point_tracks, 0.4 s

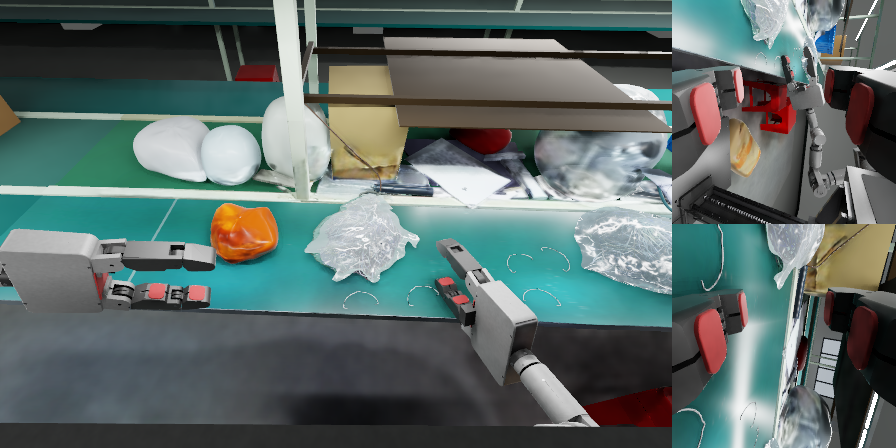R 281 107 825, -18 -47 87, -11 -86 -49, 106. L -259 110 633, 93 9 37, 33 -66 -68, 106. Base. Head 0 46. Camera 741, 0 -69 -72
0: (469.9, 296.4, 0.722)
1: (443.5, 284.3, 0.856)
2: (446.1, 245.2, 0.795)
10: (135.2, 277.5, 0.589)
11: (207.2, 260.9, 0.590)
12: (203.6, 295.5, 0.675)
base: (0.000, 0.000, 0.000)
head: (0.000, 0.799)

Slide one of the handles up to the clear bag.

0: (469.3, 296.4, 0.722)
1: (443.1, 284.3, 0.857)
2: (445.5, 245.2, 0.795)
10: (135.2, 277.6, 0.589)
11: (207.2, 261.0, 0.590)
12: (203.6, 295.6, 0.675)
